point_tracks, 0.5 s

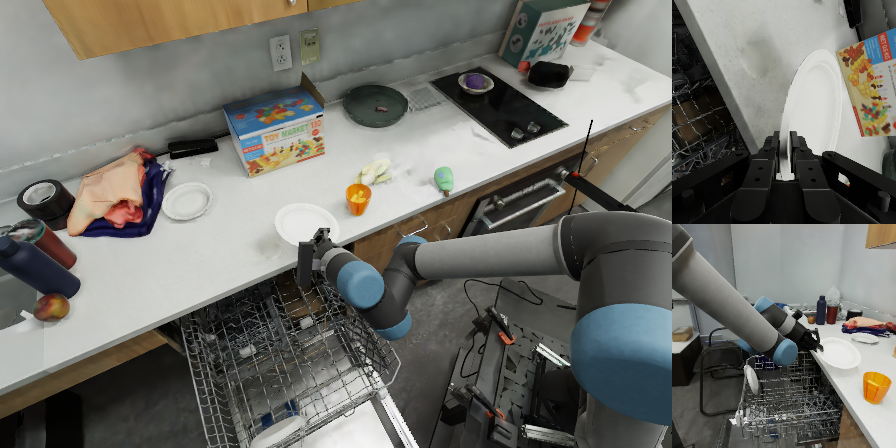R -56 57 852, -36 -18 91, 7 -98 -17, 8. Camera 810, 0 -60 -80
0: (330.2, 259.7, 0.742)
1: (313.6, 251.8, 0.854)
2: (314.3, 241.0, 0.850)

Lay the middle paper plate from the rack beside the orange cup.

0: (326.0, 251.5, 0.820)
1: (312.8, 243.4, 0.933)
2: (310.6, 237.0, 0.927)
